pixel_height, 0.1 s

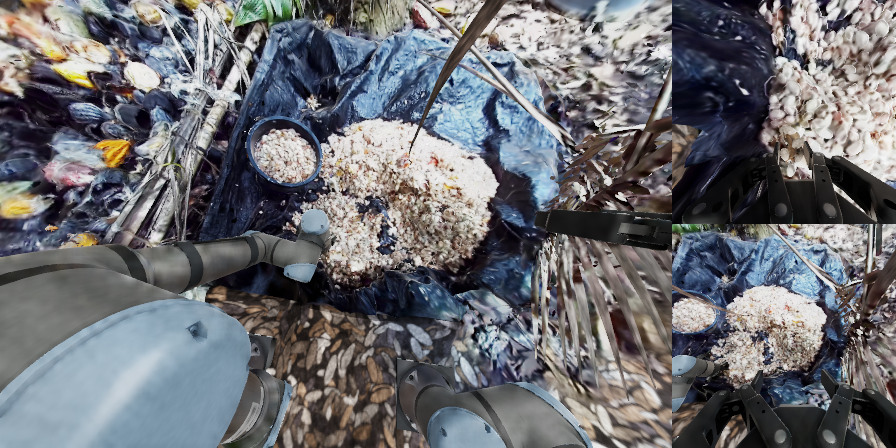R 316 269 102, 5 87 49, 99 3 -15, 88. L -105 781 181, -5 100 -5, 73 7 68, 40. Camera 803, -6 93 37, 100 7 0

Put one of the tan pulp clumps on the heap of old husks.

R572222534500500500501 L324253025500500500501
